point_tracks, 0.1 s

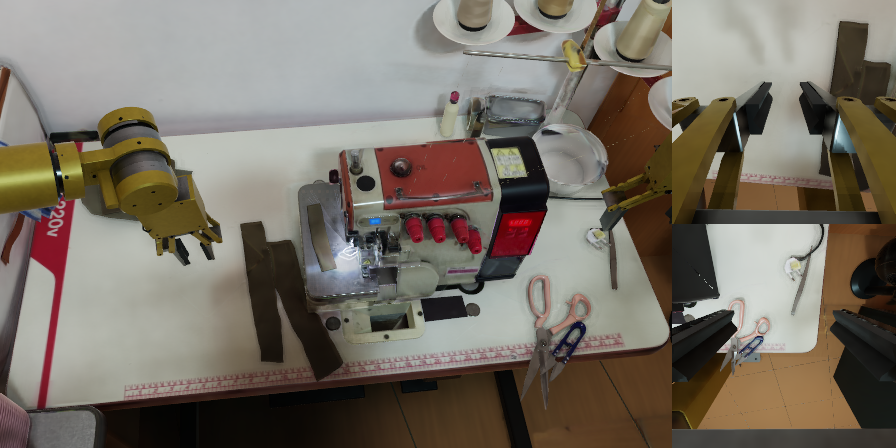R 462 0 943, 0 49 87, 99 -10 5, 91. L -232 51 1024, 0 41 91, 97 -21 9, 29. Camera 986, 0 -50 -86
0: (674.1, 180.9, 0.838)
1: (601.5, 227.3, 0.940)
2: (671.4, 220.4, 0.946)
10: (180.5, 224.7, 0.915)
11: (211.7, 251.1, 1.026)
12: (182.3, 257.4, 1.022)

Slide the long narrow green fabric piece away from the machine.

0: (674.0, 181.2, 0.838)
1: (601.4, 227.4, 0.940)
2: (671.3, 220.5, 0.946)
10: (212.8, 246.2, 0.902)
11: (241.4, 275.0, 1.010)
12: (211.1, 281.0, 1.005)
